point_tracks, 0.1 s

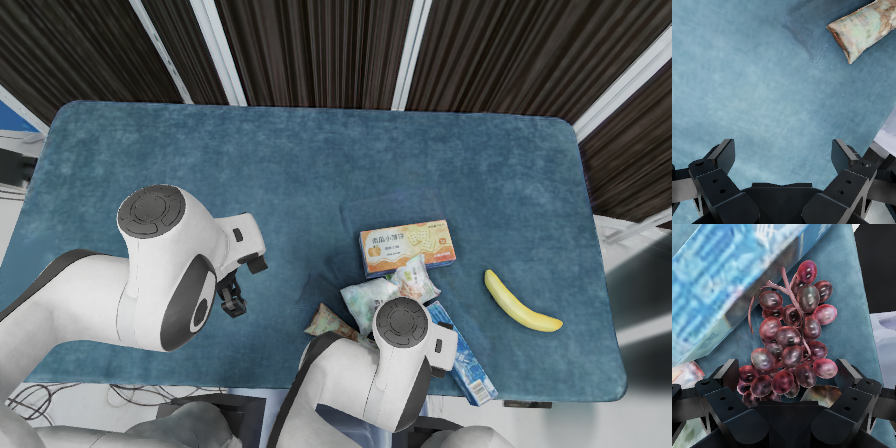R 143 261 807, 17 40 90, -28 90 -34, 85. L -190 106 708, 1 37 93, 40 85 -34, 85. Camera 868, -1 -37 -93
0: (403.4, 341.1, 0.699)
1: (409.3, 323.6, 0.825)
2: (398.3, 373.9, 0.789)
10: (212.8, 263.9, 0.597)
11: (242.0, 308.1, 0.690)
12: (224.2, 256.8, 0.726)

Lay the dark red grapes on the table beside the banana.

0: (410.7, 345.0, 0.697)
1: (418.6, 330.6, 0.819)
2: (409.1, 376.5, 0.786)
10: (212.9, 264.0, 0.597)
11: (242.0, 308.1, 0.690)
12: (224.2, 256.8, 0.726)
